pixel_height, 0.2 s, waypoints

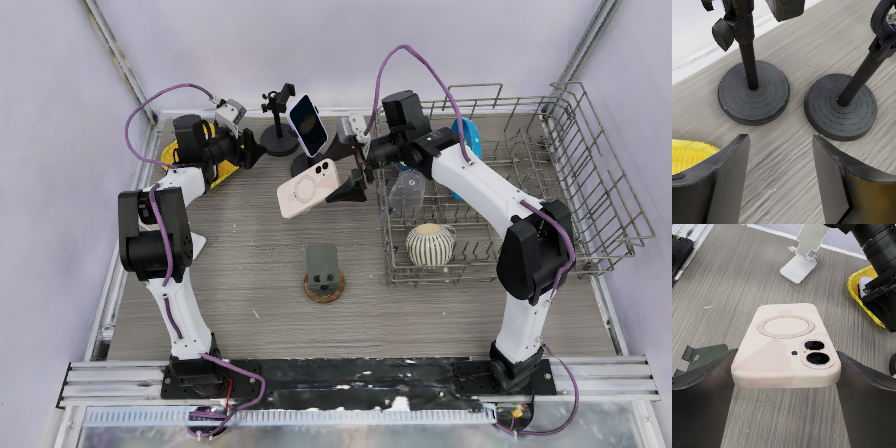R -27 711 511, -95 24 -18, -22 -15 96, 76. L -215 839 713, 60 30 74, 78 -2 -63, 51. Camera 968, -1 87 50, 100 1 0

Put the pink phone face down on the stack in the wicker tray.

R327178257500500500459 L249161161502529500516
